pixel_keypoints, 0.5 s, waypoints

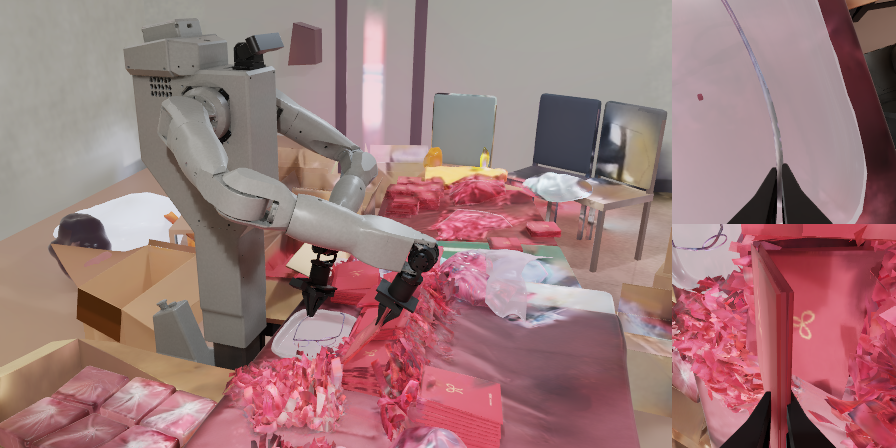R 109 238 1530, -44 79 43, 85 52 -9, 9. L -74 262 1839, -22 97 5, -79 -21 58, 3. Camera 925, 0 -94 -34

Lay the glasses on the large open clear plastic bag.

R576614508547664507560675506 L484582504473640503477642506
